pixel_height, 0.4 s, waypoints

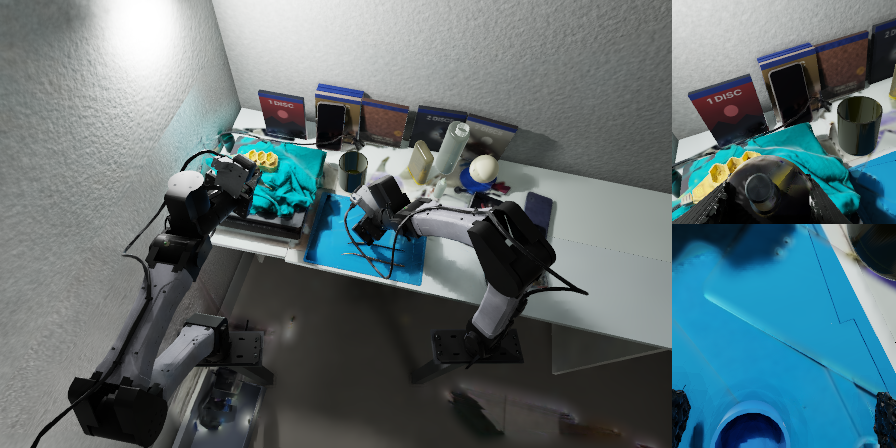R 87 911 496, -34 84 43, 64 -13 76, 92. L -178 656 469, 43 28 86, 84 22 -50, 31. Camera 946, 0 88 47, 100 0 0

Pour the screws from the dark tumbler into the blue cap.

R366192083532521541501 L252173290500500500497
